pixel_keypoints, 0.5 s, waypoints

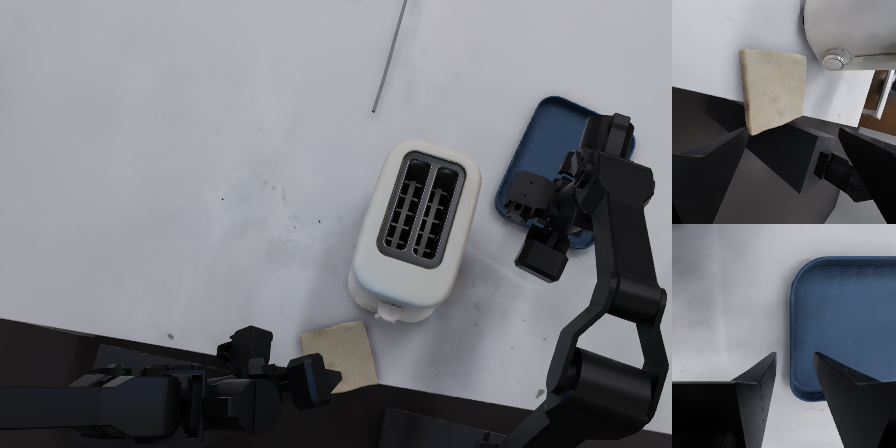R 322 3 898, 4 20 98, 47 -87 16, 34. L -32 220 815, 69 4 72, 69 -34 -64, 85. Camera 917, 0 -27 -96

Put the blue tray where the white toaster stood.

R728484535695531530710487530 L408759500504726498452746502
